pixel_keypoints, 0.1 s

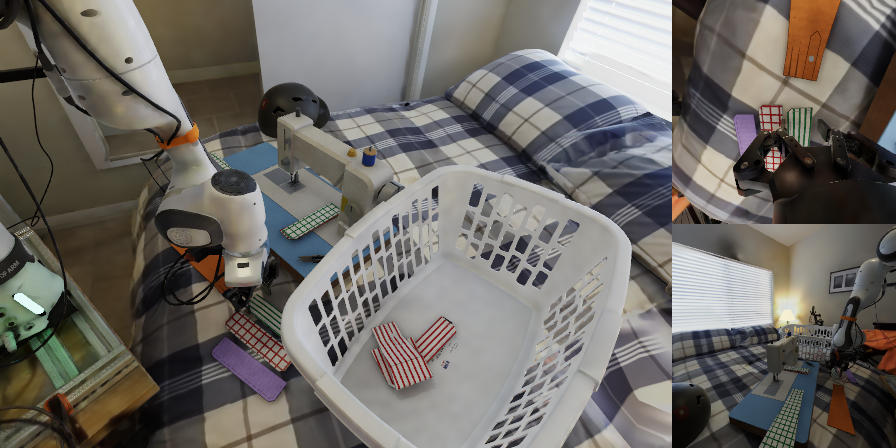R -181 176 811, -5 71 70, 61 -53 59, 56. Camera 732, 2 -71 -70

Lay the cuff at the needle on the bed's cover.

R418566500412634497438596503
